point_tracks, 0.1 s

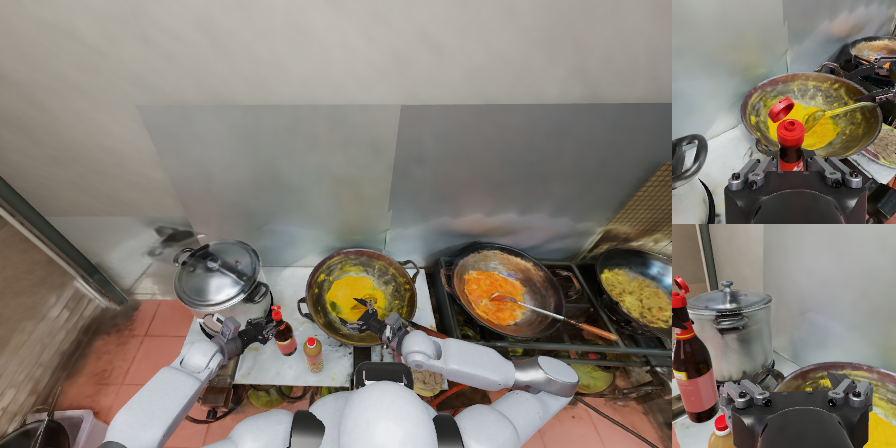R 35 294 1046, -67 -23 70, 69 -54 48, 89. L -188 322 991, 52 -6 85, 78 43 -45, 27. Camera 1382, -2 -69 -73
0: (371.7, 323.2, 0.962)
1: (335.2, 318.2, 1.019)
2: (356.0, 297.1, 1.072)
10: (252.5, 334.0, 0.889)
11: (284.8, 324.6, 0.981)
12: (274.9, 316.5, 1.002)

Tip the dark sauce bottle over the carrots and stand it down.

0: (371.7, 323.3, 0.962)
1: (335.1, 318.3, 1.020)
2: (356.0, 297.1, 1.072)
10: (256.4, 319.2, 0.866)
11: (287.6, 309.7, 0.959)
12: (283.6, 305.8, 0.969)
